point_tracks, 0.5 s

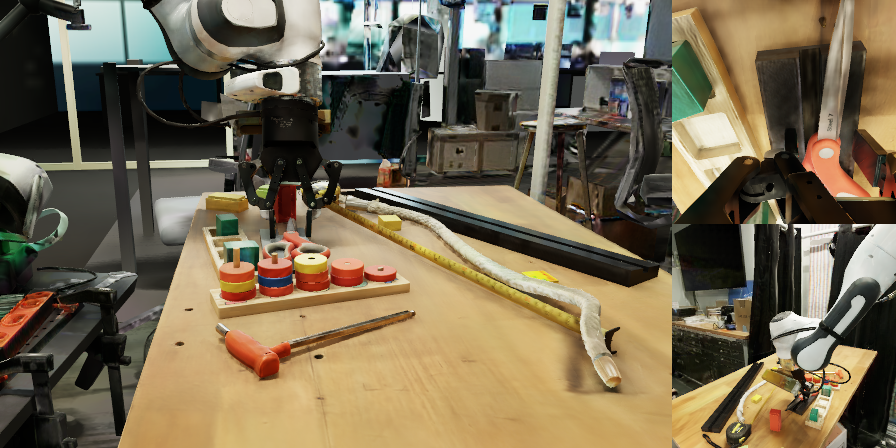R -61 9 848, 0 100 -2, 100 0 4, 39. Camera 265, 0 -96 -27
0: (289.9, 140.4, 0.850)
1: (267.9, 230.7, 0.847)
2: (312.2, 230.6, 0.849)

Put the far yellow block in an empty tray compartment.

0: (310.5, 96.1, 0.816)
1: (292.4, 191.3, 0.808)
2: (340.0, 188.8, 0.828)
